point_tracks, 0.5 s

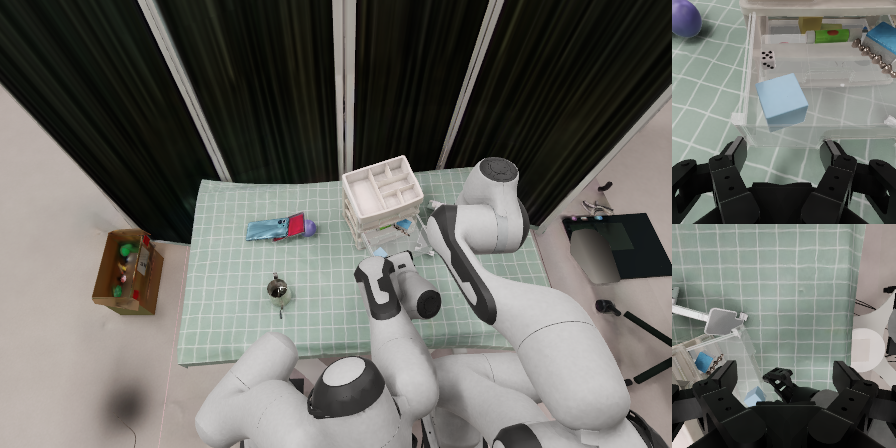R 309 52 1022, 2 47 88, 3 88 -47, 85. L 154 140 1238, -20 -15 97, 94 -30 15, 65. Camera 1233, -2 -49 -87
0: (467.8, 221.9, 0.916)
1: (451.7, 226.1, 1.047)
2: (458.6, 262.6, 0.997)
10: (398.4, 279.3, 1.121)
11: (397.5, 264.4, 1.244)
12: (372.5, 272.8, 1.232)

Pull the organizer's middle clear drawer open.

10: (397.1, 281.5, 1.120)
11: (395.1, 266.7, 1.242)
12: (372.9, 273.9, 1.231)
